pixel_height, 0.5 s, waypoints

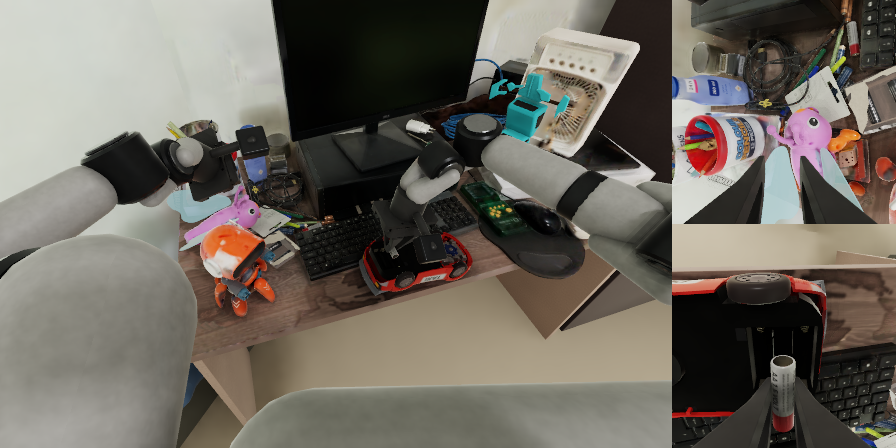R 100 487 418, -18 98 -2, -94 -17 -30, 13. L -193 366 483, 19 75 64, 31 57 -76, 22. Base. Camera 586, -1 71 70, 100 1 0

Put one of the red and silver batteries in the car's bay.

R392250090500500502487 L233176220500500500499 B500500500
